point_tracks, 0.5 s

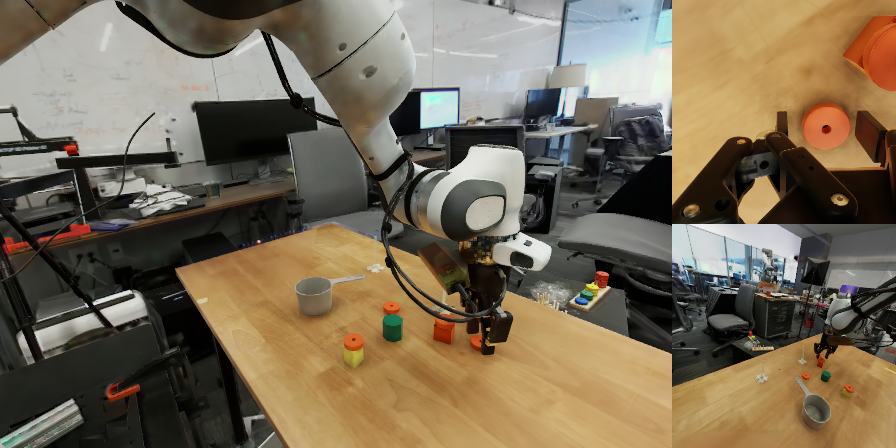R 263 211 607, 6 95 31, -6 -31 95, 56. Camera 429, -6 -95 -32
0: (484.8, 280.5, 0.570)
1: (490.0, 353.2, 0.571)
2: (470.3, 326.5, 0.644)

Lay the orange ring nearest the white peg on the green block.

0: (486.8, 282.8, 0.574)
1: (491.7, 354.7, 0.577)
2: (471.9, 327.8, 0.649)
